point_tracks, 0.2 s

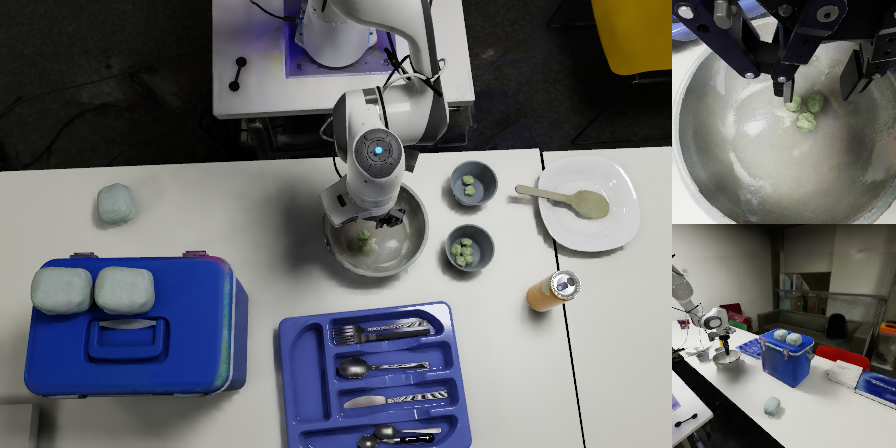R 62 -8 1182, 1 28 96, -95 -29 9, 42. Camera 1248, -1 -28 -96
0: (370.3, 200.6, 1.066)
1: (382.7, 224.5, 1.179)
2: (352.4, 215.2, 1.185)

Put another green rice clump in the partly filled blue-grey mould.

0: (369.4, 207.0, 1.102)
1: (379.6, 228.9, 1.215)
2: (353.8, 221.2, 1.219)
